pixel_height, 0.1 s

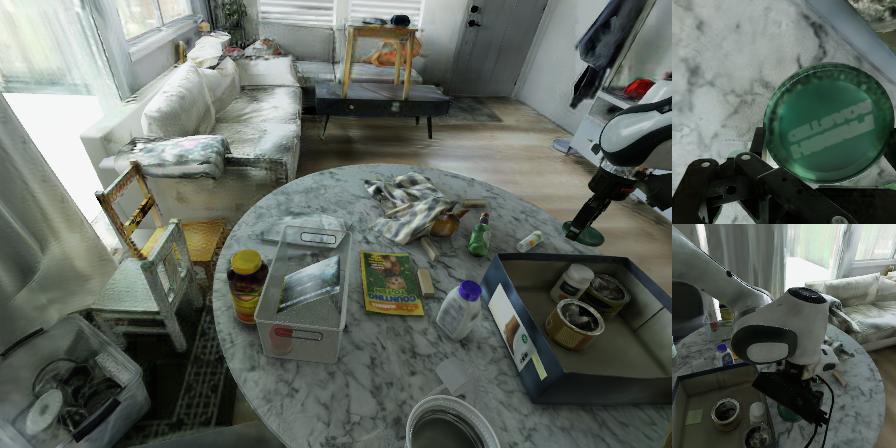R 607 471 596, -2 100 0, -78 -2 -63, 86. Camera 595, 3 63 78, 100 -5 0

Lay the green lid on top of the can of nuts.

R590233156499501497460
